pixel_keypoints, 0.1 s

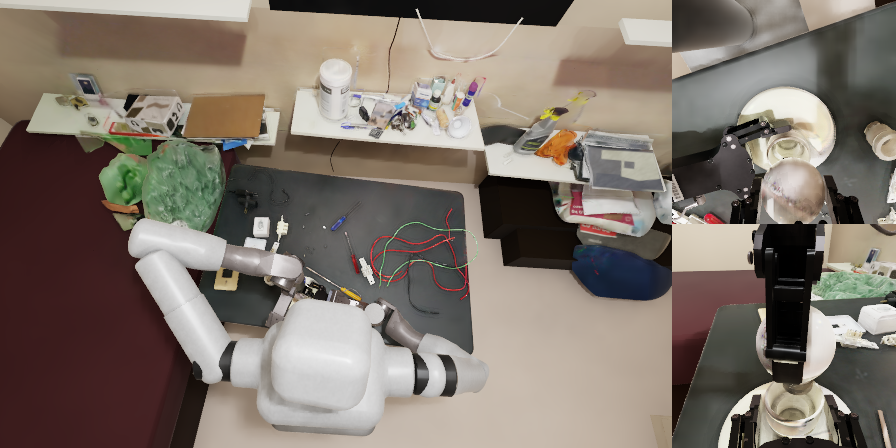R -112 248 1180, -94 -19 29, 29 -89 35, 59. L -120 222 1111, -2 37 93, -92 -38 13, 57. Camera 1238, 2 -36 -93

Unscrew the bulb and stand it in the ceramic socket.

R500618500467612506470597494 L461590500456594499474607500
